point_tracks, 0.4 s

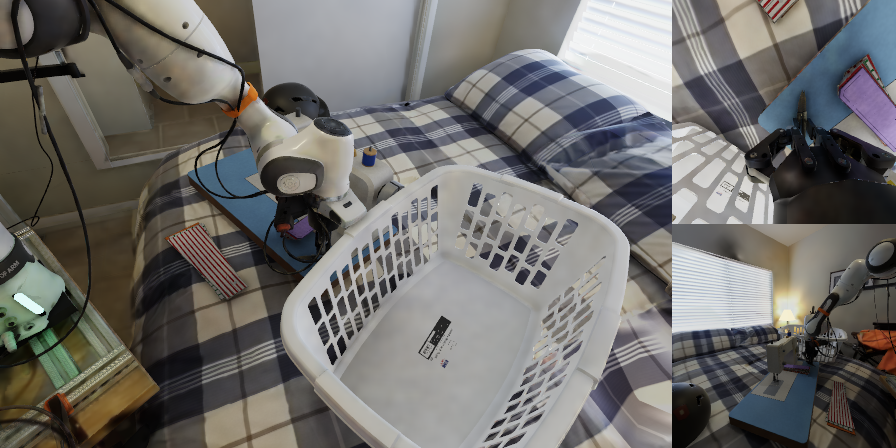R -36 76 855, -9 72 68, -1 -69 73, 17. Camera 732, 2 -71 -70
0: (324.5, 219.2, 0.773)
1: (321.0, 261.4, 0.842)
2: (321.3, 249.9, 0.869)

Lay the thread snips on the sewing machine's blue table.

0: (325.7, 220.3, 0.782)
1: (321.5, 259.6, 0.855)
2: (321.5, 253.4, 0.870)
